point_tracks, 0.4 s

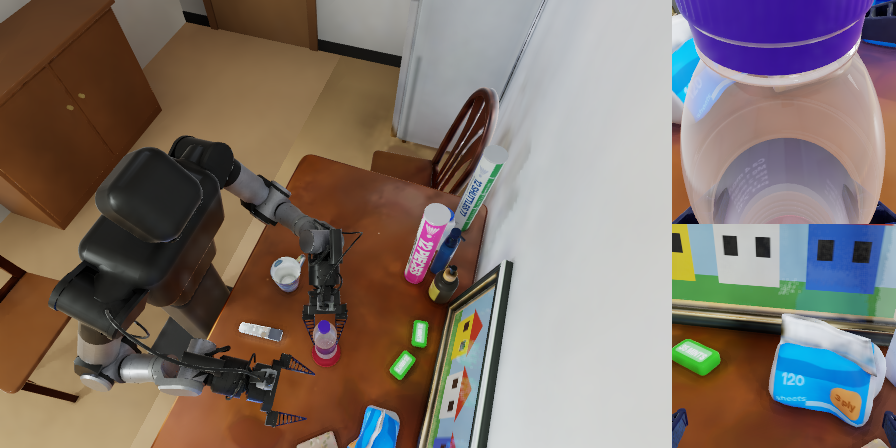R -72 432 1000, 96 26 11, -17 85 -50, 103. L -30 328 1106, 2 99 -11, -100 2 -1, 61. Camera 1266, -1 -52 -85
0: (260.7, 385.2, 0.987)
1: (312.2, 370.0, 1.031)
2: (302.1, 422.2, 0.969)
10: (324.7, 297.9, 1.120)
11: (310.9, 341.8, 1.106)
12: (339.8, 341.2, 1.107)

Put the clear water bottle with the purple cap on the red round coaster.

10: (324.7, 300.6, 1.139)
11: (313.9, 343.8, 1.125)
12: (336.9, 343.3, 1.125)
